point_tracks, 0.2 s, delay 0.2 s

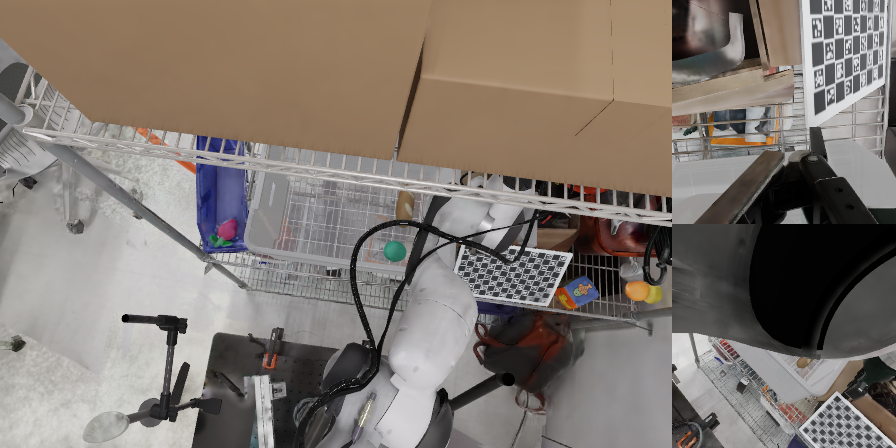R 361 43 1141, 5 39 92, -19 91 -38, 41. Camera 1328, 0 -29 -96
0: (486.6, 222.1, 1.031)
1: (475.3, 229.7, 1.153)
2: (473.7, 251.3, 1.129)

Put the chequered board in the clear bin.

0: (488.9, 222.3, 1.042)
1: (475.9, 228.8, 1.164)
2: (475.5, 250.7, 1.142)
